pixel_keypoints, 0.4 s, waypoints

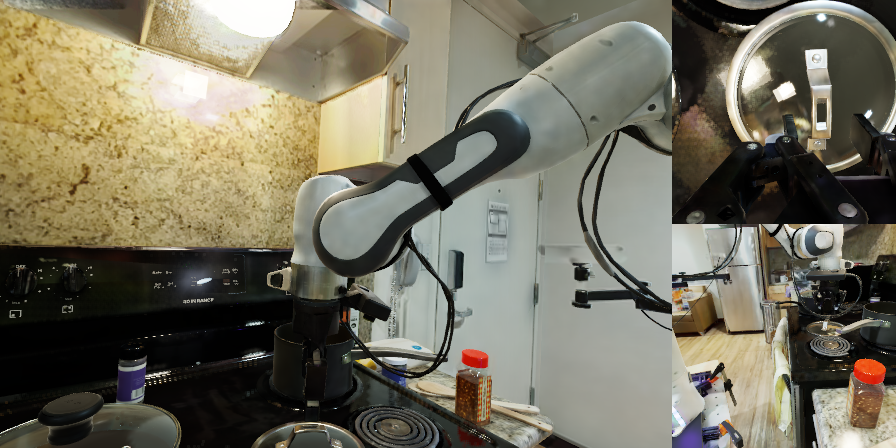R -38 277 522, -5 100 -1, 12 0 -99, 46. Camera 336, 5 -100 2

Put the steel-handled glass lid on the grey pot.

R479687494473786494476827485
